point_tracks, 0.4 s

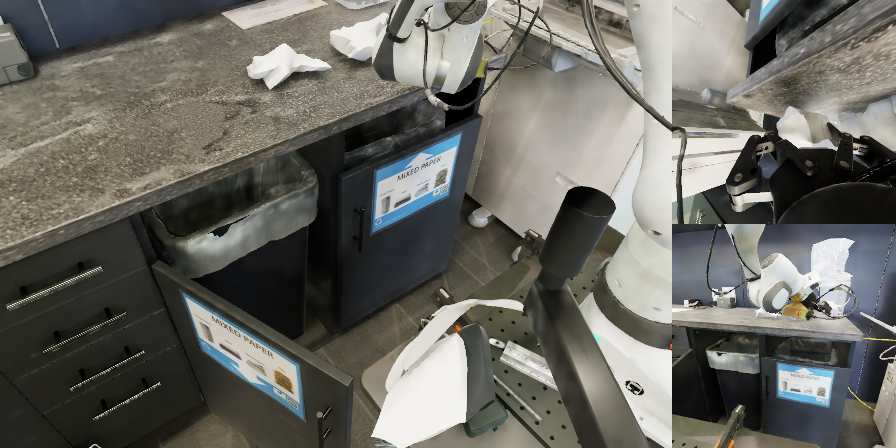R 232 -424 1142, 7 -21 98, -100 -5 6, 80. Camera 581, 0 -70 -71
0: (446.3, 26.8, 1.025)
1: (461.4, 36.6, 1.139)
2: (416.5, 35.5, 1.145)

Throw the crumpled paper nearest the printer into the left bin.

0: (453.4, 24.9, 0.996)
1: (456.6, 36.4, 1.113)
2: (429.1, 35.8, 1.115)
